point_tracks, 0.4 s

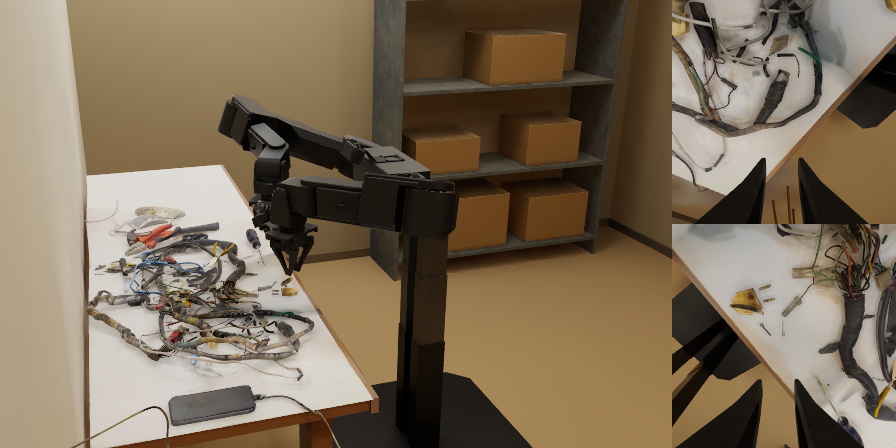R -157 23 1847, 0 94 34, -97 -8 23, 24. L -94 95 1591, 0 94 35, 61 -28 74, 25. Base. Camera 798, 0 -94 -34
0: (271.8, 187.3, 1.806)
1: (281.7, 234.0, 1.841)
2: (264.8, 232.4, 1.852)
10: (291.3, 215.9, 1.549)
11: (299.2, 264.9, 1.607)
12: (285.7, 271.6, 1.574)
base: (0.000, 0.000, 0.000)

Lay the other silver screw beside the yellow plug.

done
